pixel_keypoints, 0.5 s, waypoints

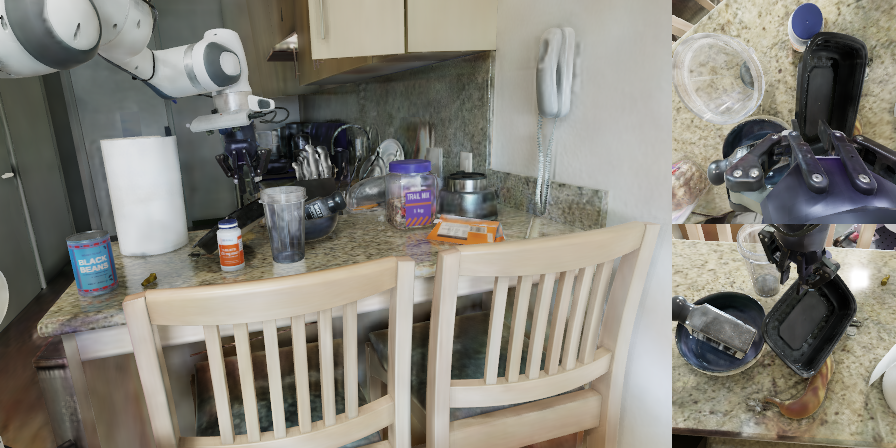R -206 -84 1035, 13 96 24, -95 5 31, 31. Camera 325, -5 -97 -26

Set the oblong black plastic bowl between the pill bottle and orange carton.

R409396509429470510408472512
